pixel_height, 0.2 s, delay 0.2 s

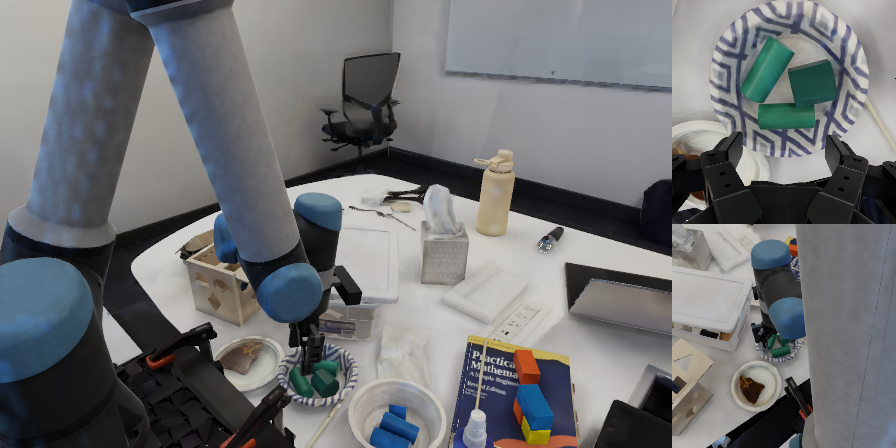R -79 558 595, -16 99 -6, 35 0 -94, 67. Camera 641, -1 44 90, 100 3 0

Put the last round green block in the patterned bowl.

R302313170507500481518
